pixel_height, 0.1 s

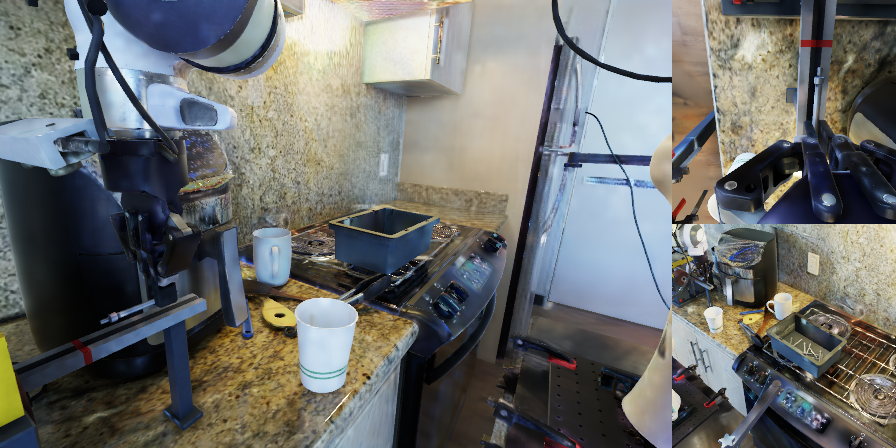R -187 170 327, 1 100 1, -83 0 56, 6. Camera 319, 1 25 97, 100 -3 0

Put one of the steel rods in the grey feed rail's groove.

R157295148499500500495
